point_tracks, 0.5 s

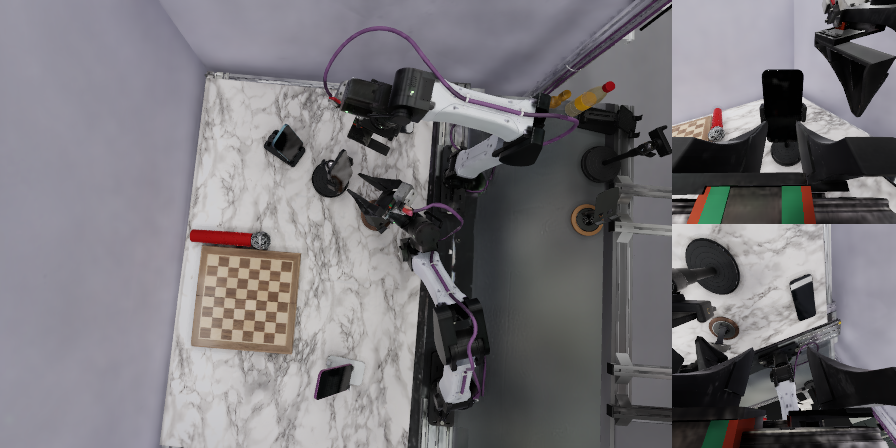R 120 -232 851, -13 -15 98, 40 -91 -8, 86. L 54 -98 872, -79 -58 -21, 57 -82 12, 47. Camera 1054, 0 -8 -100
0: (401.0, 121.7, 0.734)
1: (376.5, 148.9, 0.856)
2: (394.6, 108.0, 0.847)
10: (394.1, 212.8, 0.897)
11: (365.2, 173.8, 0.876)
12: (350.2, 195.5, 0.868)

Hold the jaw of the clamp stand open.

0: (409.4, 152.8, 0.704)
1: (363.2, 164.5, 0.804)
2: (388.8, 125.2, 0.802)
10: (393.1, 211.7, 0.895)
11: (364.0, 172.9, 0.873)
12: (349.2, 194.2, 0.865)
